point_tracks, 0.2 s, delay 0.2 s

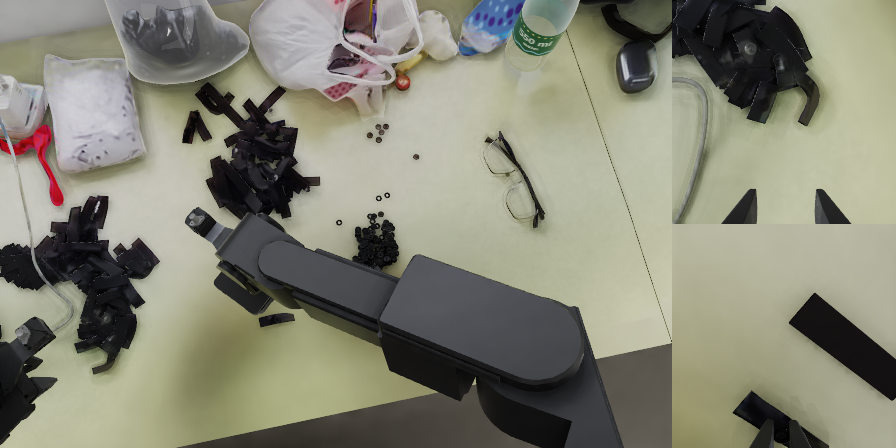R -92 73 923, -1 27 96, 59 -78 22, 7. L -343 175 813, 27 1 96, 66 72 -19, 26. Camera 926, 0 -27 -96
0: (257.1, 259.7, 0.807)
1: (260.2, 288.0, 0.920)
2: (272.7, 271.7, 0.926)
10: (-41.8, 399.0, 0.697)
11: (51.4, 390.3, 0.808)
12: (28.3, 360.1, 0.817)

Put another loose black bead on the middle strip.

0: (257.1, 259.7, 0.807)
1: (256.8, 292.4, 0.918)
2: (276.0, 267.4, 0.928)
10: (-41.7, 399.1, 0.697)
11: (51.4, 390.3, 0.808)
12: (28.3, 360.1, 0.817)
